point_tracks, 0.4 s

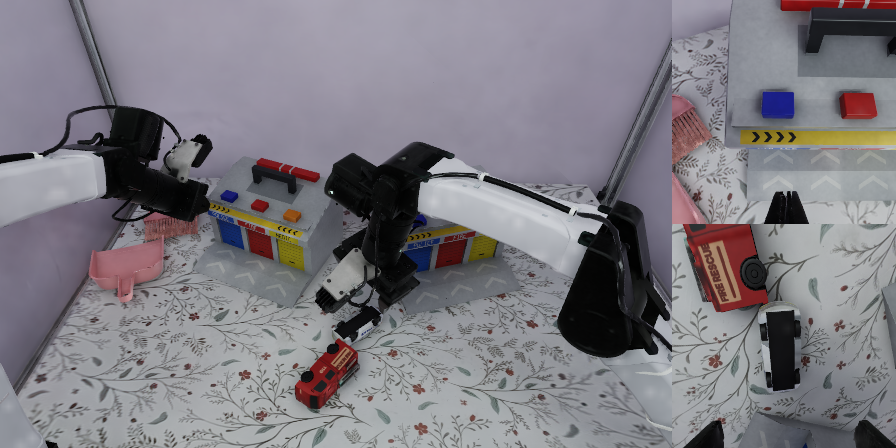R 52 104 725, -15 68 72, -66 -61 44, 74. L -238 -32 807, 33 17 93, 89 26 -36, 0. Camera 657, -1 -77 -64
0: (385.1, 240.0, 0.639)
1: (389.1, 309.5, 0.704)
2: (348.7, 270.2, 0.746)
10: (155.4, 189.8, 0.696)
11: (206.9, 207.3, 0.804)
12: (198.1, 204.5, 0.811)

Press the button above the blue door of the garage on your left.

0: (386.0, 243.4, 0.637)
1: (392.3, 313.5, 0.700)
2: (350.9, 275.1, 0.743)
10: (151.0, 180.1, 0.687)
11: (204.2, 194.7, 0.796)
12: (195.2, 191.9, 0.803)
